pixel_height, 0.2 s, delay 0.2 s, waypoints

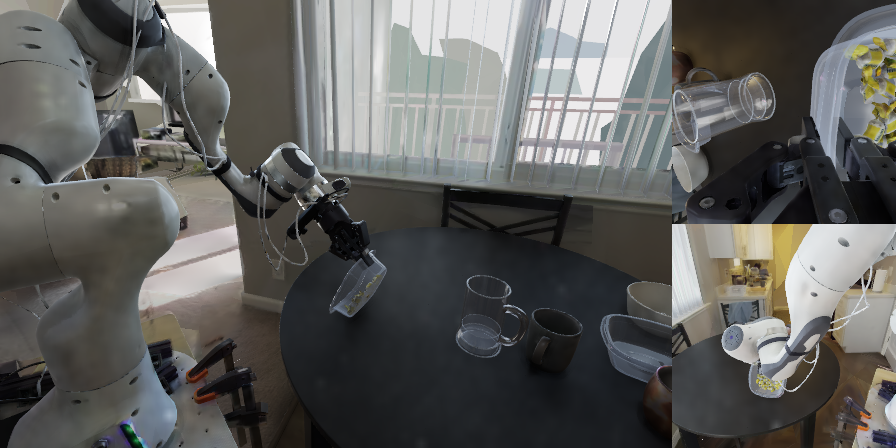R 71 433 760, 60 68 -42, -55 73 41, 17. Camera 584, 0 40 92, 100 0 0

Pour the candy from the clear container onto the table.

R363248157485500482499
